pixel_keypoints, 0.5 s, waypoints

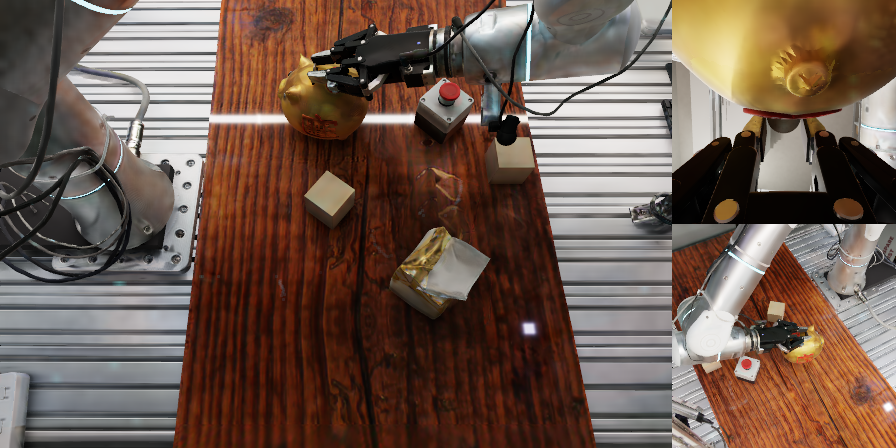R -31 -253 734, -93 -1 37, -15 92 -36, 24. Camera 725, -1 -37 -93

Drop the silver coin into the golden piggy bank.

R553256504484250507478291499
